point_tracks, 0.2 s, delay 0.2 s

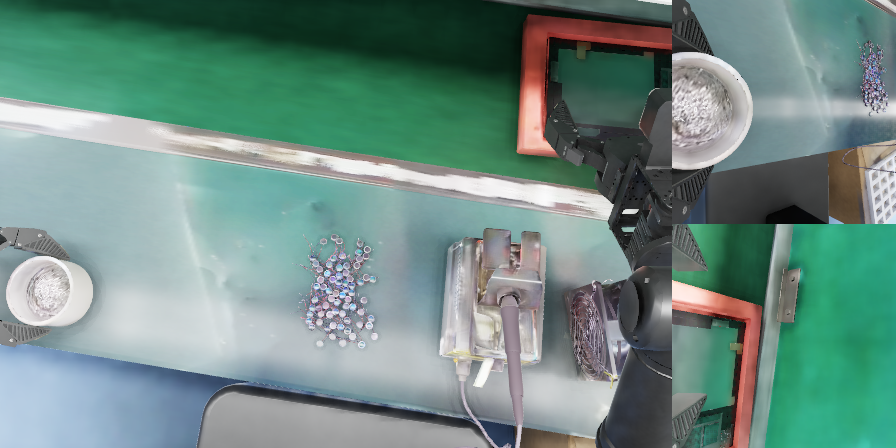R 340 -156 844, 2 -65 76, 100 0 -2, 108. L -369 94 882, 64 27 72, -17 96 -21, 91. Camera 924, 0 -21 -98
0: (632.3, 156.6, 0.754)
1: (551.7, 102.5, 0.846)
2: (652.6, 102.1, 0.843)
10: (-34.0, 275.1, 0.796)
11: (48.7, 336.0, 0.870)
12: (70.1, 254.1, 0.894)

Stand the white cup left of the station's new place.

10: (-33.9, 275.9, 0.806)
11: (46.2, 342.0, 0.879)
12: (70.2, 248.9, 0.907)
